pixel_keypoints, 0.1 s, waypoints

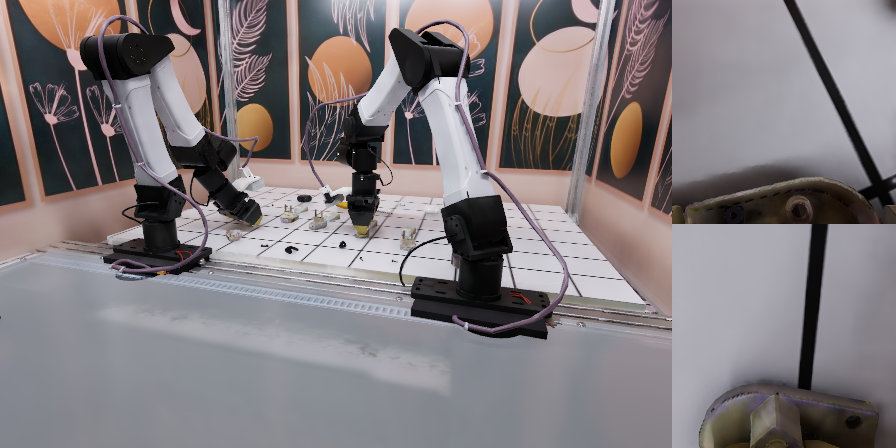R 66 11 943, 0 96 29, 25 -28 93, 13. L -231 -10 1044, 41 62 67, 75 19 -63, 54. Camera 295, 0 -96 -28

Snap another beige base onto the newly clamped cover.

R531406474529485481530481469 L386449501417495513410493488
